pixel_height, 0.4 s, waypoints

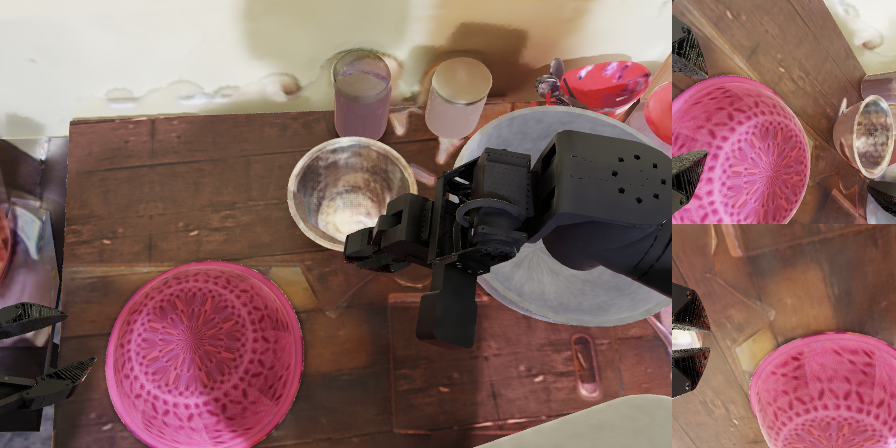R 26 703 272, -48 87 11, -86 -50 13, 13. L -307 699 171, 55 68 48, 64 2 -77, 62. Camera 819, 0 91 42, 100 0 0

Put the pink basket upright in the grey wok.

R340291079500472512496 L072364082497528501493
